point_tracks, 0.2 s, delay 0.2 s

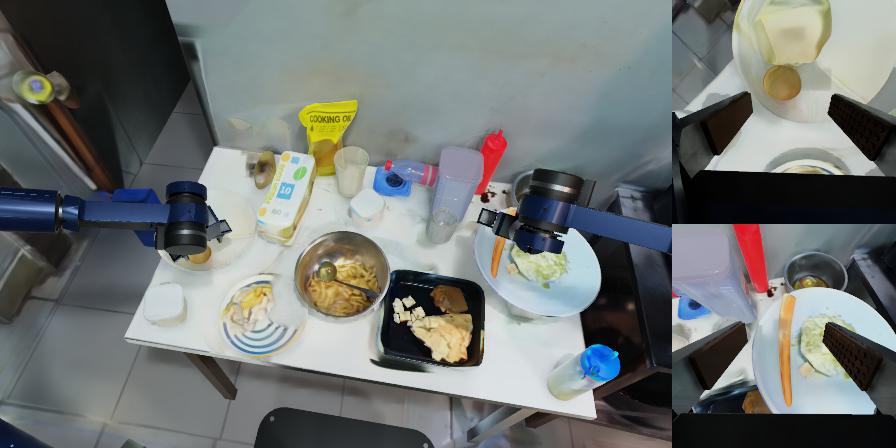R 365 2 892, 28 -7 96, 91 34 -24, 74. L -307 54 985, -21 31 93, 81 -48 35, 73. Camera 931, 0 -57 -82
0: (518.5, 229.2, 0.777)
1: (488.7, 217.1, 0.903)
2: (534.1, 232.5, 0.880)
10: (198.0, 232.2, 0.874)
11: (220.8, 237.8, 1.001)
12: (183.6, 257.9, 0.969)

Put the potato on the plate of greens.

0: (518.4, 229.3, 0.777)
1: (488.5, 217.1, 0.903)
2: (534.4, 232.6, 0.880)
10: (191.4, 236.9, 0.877)
11: (215.9, 241.6, 1.005)
12: (177.9, 262.3, 0.973)
